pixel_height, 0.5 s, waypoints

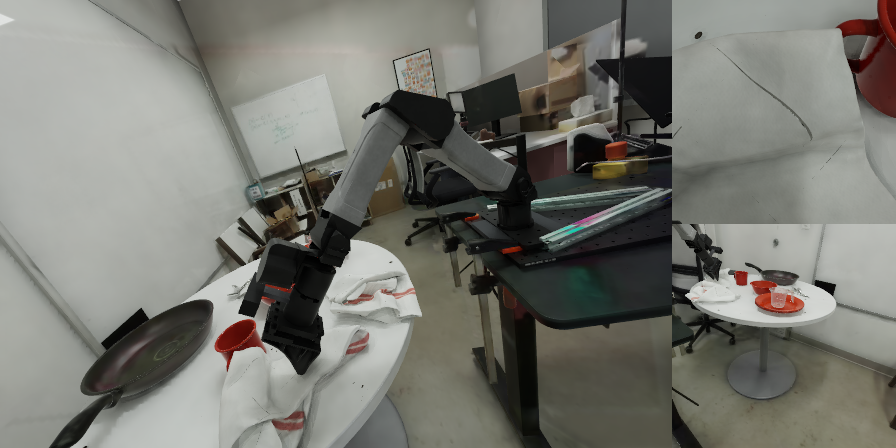R -177 348 336, -66 75 -11, -15 2 99, 33. Camera 391, -10 30 95, 95 30 0

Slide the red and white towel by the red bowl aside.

R313360021503500495501
